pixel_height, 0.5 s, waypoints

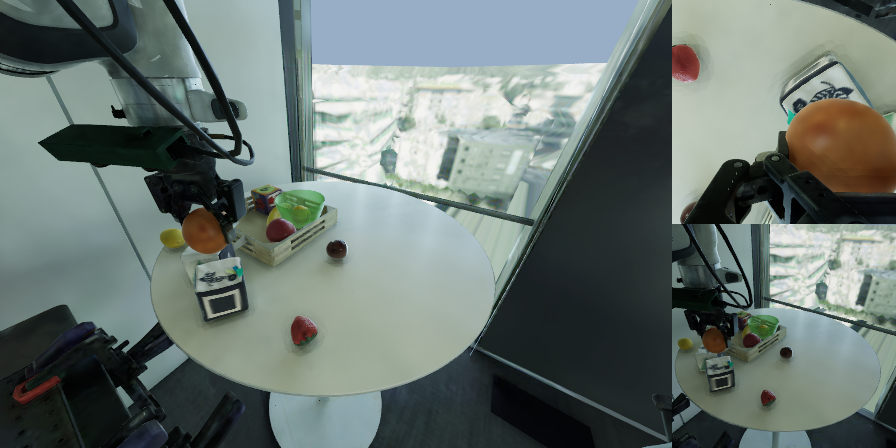R -200 209 317, 2 100 2, -98 2 21, 69. Camera 377, 2 50 87, 100 -3 0

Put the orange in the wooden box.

R244199140498502502460
